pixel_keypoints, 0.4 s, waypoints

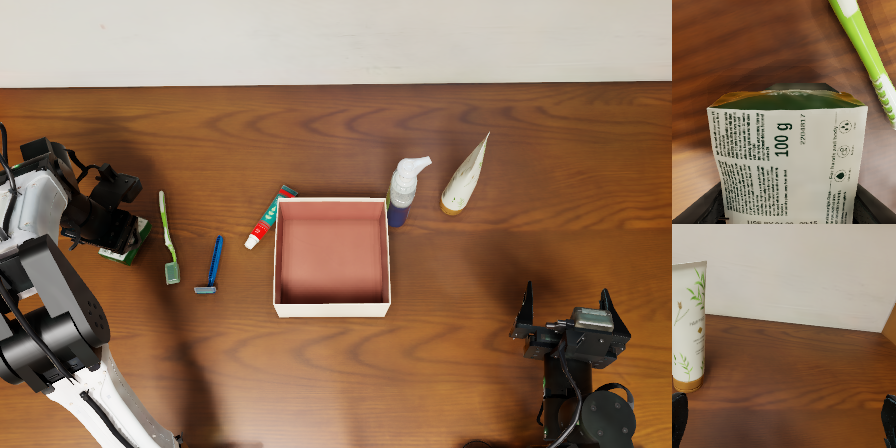R 320 99 679, 19 -88 44, 96 9 -25, 93. L -382 27 873, 10 31 94, 95 24 -18, 52. Camera 857, 1 -40 -92

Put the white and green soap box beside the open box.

R729736500 L248426325302471357285458349
